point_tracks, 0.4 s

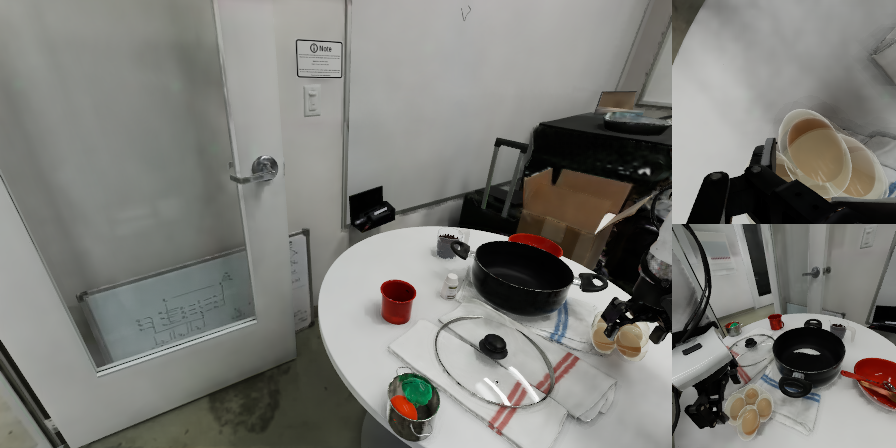R 636 250 705, -1 89 46, -100 -5 8, 84. Camera 612, 1 -89 -46
0: (655.6, 296.2, 0.650)
1: (655.9, 341.8, 0.700)
2: (604.4, 337.8, 0.709)

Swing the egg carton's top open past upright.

0: (648.0, 285.5, 0.655)
1: (648.9, 332.9, 0.704)
2: (595.7, 325.5, 0.720)
